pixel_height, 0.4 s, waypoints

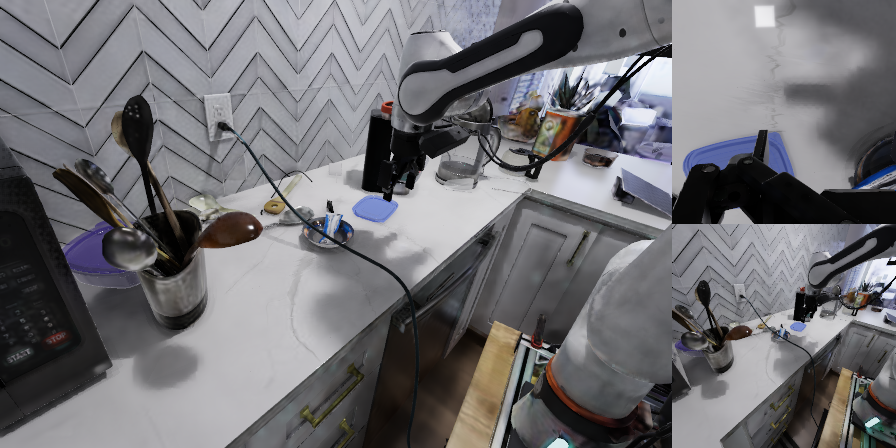R 177 338 719, 3 100 8, -71 7 -70, 88. Camera 476, 4 52 86, 100 -7 0

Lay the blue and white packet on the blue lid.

R384194135494522500500
